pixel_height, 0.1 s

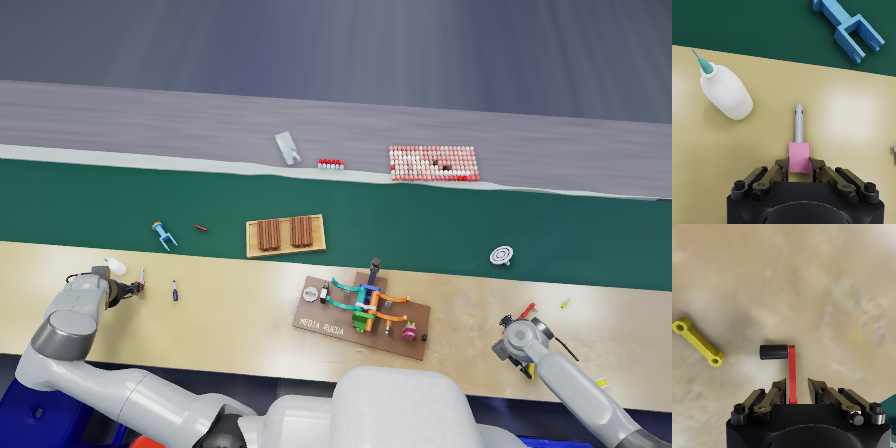R 563 1188 234, 35 90 27, -61 0 79, 26. L -653 1242 377, -4 93 37, 99 1 10, 23. Camera 1256, 1 90 45, 100 -1 0

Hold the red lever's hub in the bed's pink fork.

R515326074502498496501 L139287013500500500477
